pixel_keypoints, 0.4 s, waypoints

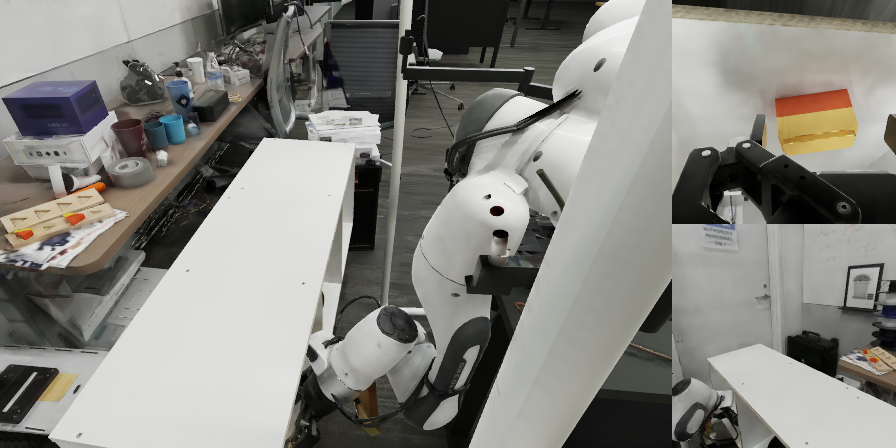R -94 394 731, -55 70 45, -1 54 -84, 88. Camera 497, 0 -80 -60

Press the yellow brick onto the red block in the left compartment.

R497745485471755492459837478
